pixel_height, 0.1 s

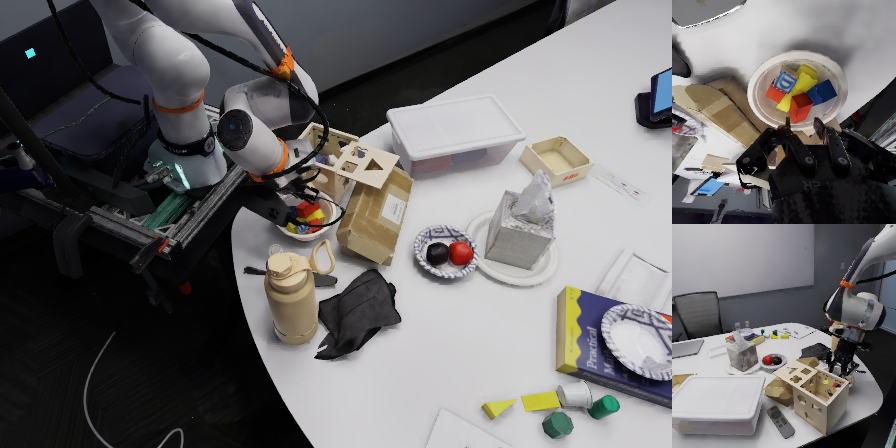R -73 755 674, 28 90 34, -83 5 56, 46. Camera 834, 0 79 62, 100 0 0

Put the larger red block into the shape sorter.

R308202061498499501499
